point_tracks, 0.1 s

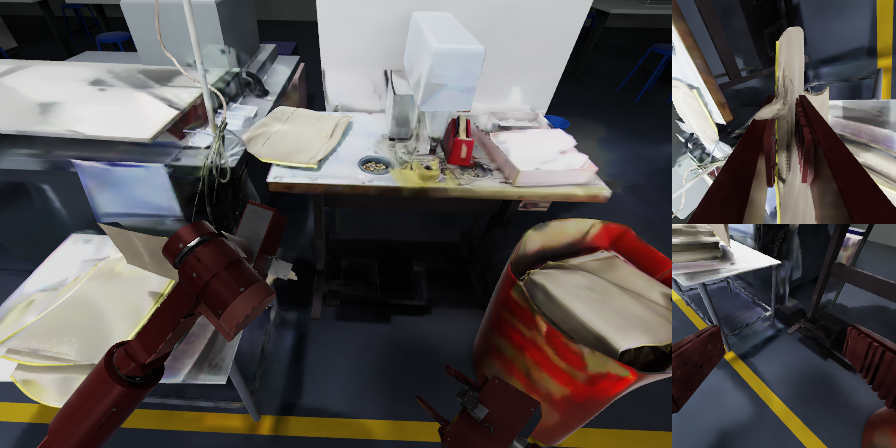R 205 329 646, -54 -19 82, 77 -50 40, 82. L -123 76 603, 6 19 98, -32 93 -16, 9. Base. Head 0 43. Camera 580, 1 -73 -68
0: (493.8, 429.6, 0.548)
1: (420.7, 405.3, 0.626)
2: (453.2, 369.8, 0.666)
10: (250.2, 259.2, 0.485)
11: (268.2, 271.6, 0.600)
12: (273.6, 256.9, 0.605)
base: (0.000, 0.000, 0.000)
head: (0.000, 0.742)

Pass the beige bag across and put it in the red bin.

0: (486.1, 423.5, 0.528)
1: (412.3, 395.2, 0.605)
2: (444.1, 358.9, 0.637)
10: (268.5, 255.2, 0.465)
11: (291.3, 274.7, 0.575)
12: (296.8, 264.8, 0.579)
base: (0.000, 0.000, 0.001)
head: (0.000, 0.741)
